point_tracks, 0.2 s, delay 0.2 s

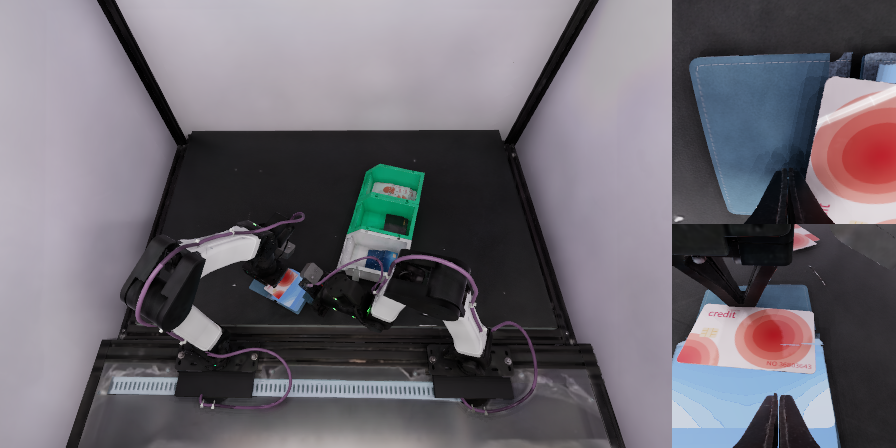R -86 165 992, -77 -17 61, 50 -75 43, 0. L -185 150 1013, -6 48 88, 86 47 -19, 0. Camera 965, -2 -51 -86
0: (338.7, 298.5, 0.918)
1: (301.7, 288.5, 0.987)
2: (305.8, 282.4, 0.996)
10: (263.6, 261.8, 0.907)
11: (271.3, 280.6, 1.011)
12: (265.2, 277.0, 1.014)

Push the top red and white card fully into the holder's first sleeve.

10: (268.4, 262.4, 0.901)
11: (279.0, 283.0, 1.002)
12: (272.9, 279.6, 1.007)
